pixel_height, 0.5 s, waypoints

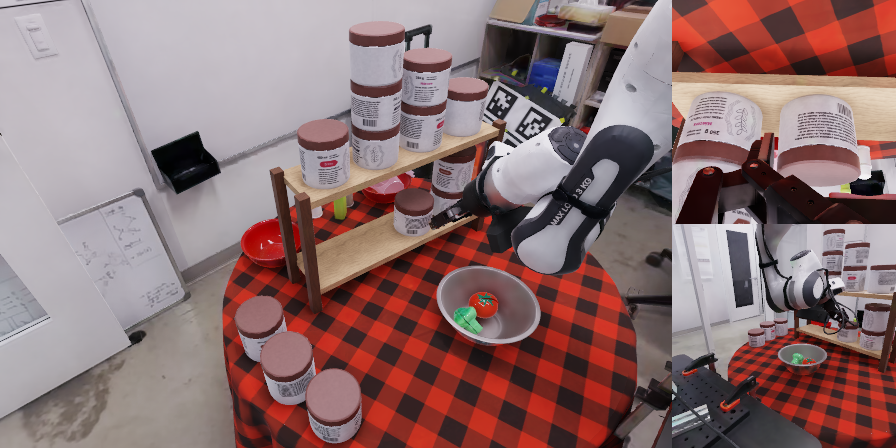R 215 555 692, -31 79 53, -86 1 -51, 88. Camera 720, -3 63 78, 100 5 0

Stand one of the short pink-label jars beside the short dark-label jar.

R439219148503499503500
